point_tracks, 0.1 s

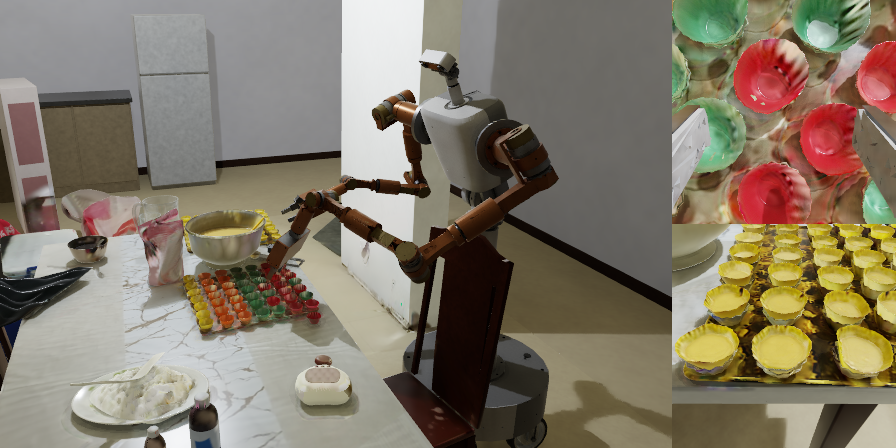R -187 -33 2341, -88 44 -17, -34 -34 88, 84. L -189 148 1853, -44 77 47, 37 -32 87, 50. Camera 857, 0 -94 -34
0: (315.3, 201.9, 2.361)
1: (291.6, 219.9, 2.296)
2: (284.4, 211.1, 2.387)
10: (290.3, 242.6, 1.797)
11: (279.9, 267.5, 1.884)
12: (269.4, 276.5, 1.822)

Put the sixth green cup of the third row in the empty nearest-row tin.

0: (315.3, 202.0, 2.364)
1: (291.6, 219.9, 2.298)
2: (284.5, 211.1, 2.389)
10: (280.6, 236.3, 1.840)
11: (270.7, 260.9, 1.927)
12: (260.1, 269.3, 1.866)
